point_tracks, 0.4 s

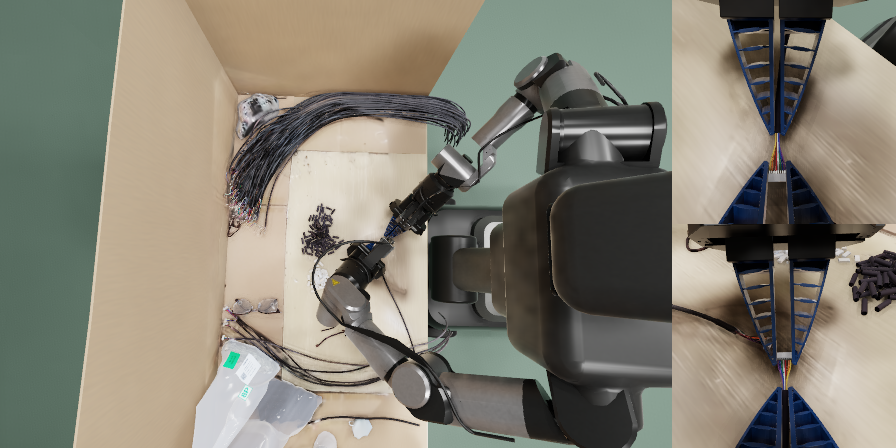R 155 34 1075, -57 64 51, -72 -69 6, 4. L 124 66 1070, 47 -44 76, 73 69 -5, 12. Camera 1096, 1 -10 -100
0: (415.1, 208.6, 1.014)
1: (390.7, 238.1, 1.074)
2: (384.7, 232.5, 1.075)
10: (360.7, 267.8, 0.978)
11: (381.4, 249.8, 1.069)
12: (373.6, 242.5, 1.071)

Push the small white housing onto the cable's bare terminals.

0: (415.1, 208.4, 1.014)
1: (390.2, 237.4, 1.075)
2: (385.3, 232.8, 1.076)
10: (362.1, 266.4, 0.979)
11: (381.3, 247.2, 1.070)
12: (376.3, 242.6, 1.071)
